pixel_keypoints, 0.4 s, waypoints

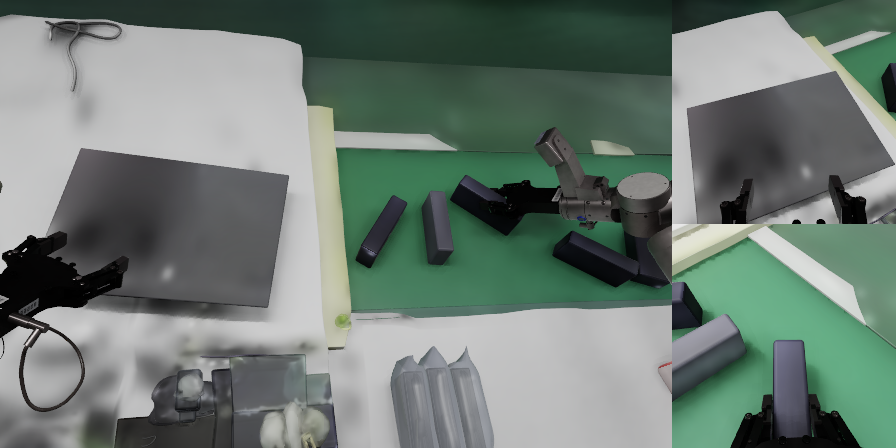R 310 -50 858, -67 -7 74, 60 -64 48, 33. L -279 34 481, 20 -36 91, 93 36 -6, 70. Camera 682, 13 -51 -85

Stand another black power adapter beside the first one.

R704489405647469446655464425 L340580734422538680363497684
